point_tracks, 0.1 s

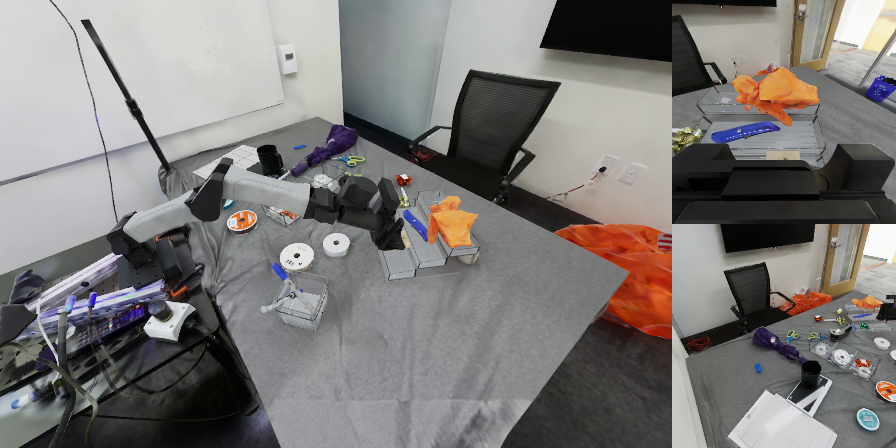R 171 45 728, 92 23 33, 9 67 -74, 46. Camera 610, -6 -74 -67
0: (359.5, 230.6, 0.688)
1: (395.1, 232.1, 0.752)
2: (401.5, 249.2, 0.703)

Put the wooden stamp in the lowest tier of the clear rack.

0: (357.6, 238.9, 0.709)
1: (391.8, 242.0, 0.772)
2: (396.8, 256.4, 0.731)
